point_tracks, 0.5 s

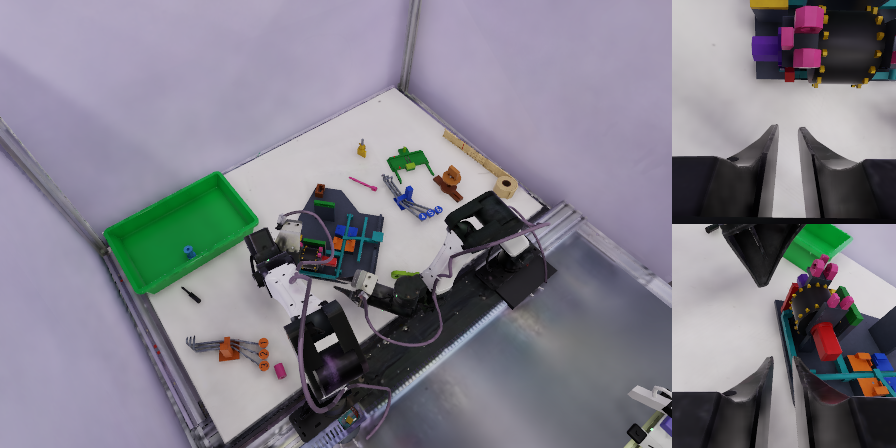R 8 151 1068, -92 -29 25, 34 -91 22, 16. L -121 131 1081, 11 -4 99, 99 13 -10, 20. Camera 1055, 0 -55 -83
0: (384.1, 299.2, 1.038)
1: (336.6, 290.3, 1.064)
2: (341.5, 276.7, 1.072)
10: (277.2, 283.3, 0.962)
11: (296.3, 275.9, 1.079)
12: (281.3, 273.7, 1.083)

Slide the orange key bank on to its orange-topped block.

0: (384.1, 299.3, 1.038)
1: (336.7, 290.1, 1.064)
2: (341.4, 276.9, 1.072)
10: (249.9, 296.4, 0.889)
11: (260.9, 291.4, 1.011)
12: (243.4, 305.2, 0.999)
